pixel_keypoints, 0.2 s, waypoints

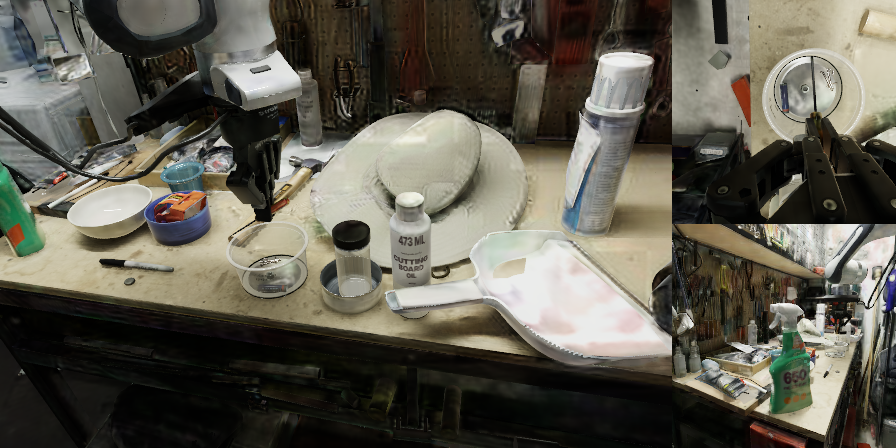R -95 -18 622, 6 82 57, 22 -57 79, 10. Camera 449, -8 -83 -56

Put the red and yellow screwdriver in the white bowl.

R384329522399461523403451510
